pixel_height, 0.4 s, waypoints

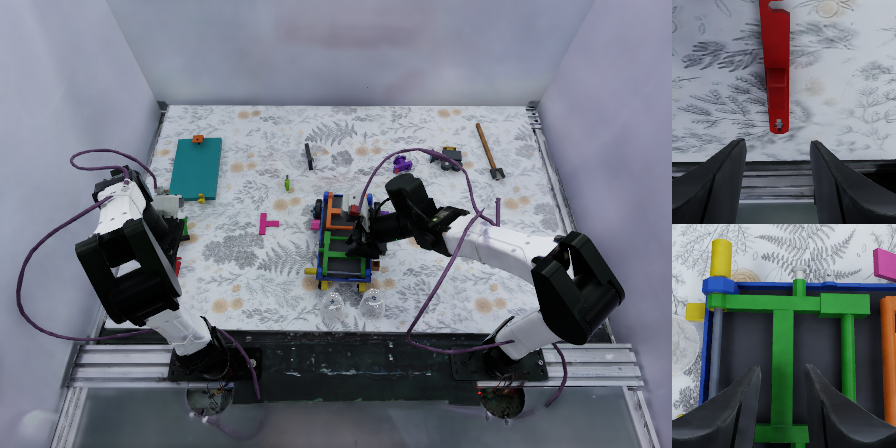R 22 820 421, -86 50 4, 5 1 100, 24. L -399 869 401, 0 100 0, 100 0 -6, 35. Camera 937, -1 86 50, 100 1 0

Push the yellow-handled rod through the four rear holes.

R352240111491499486495 L165265068500500500501
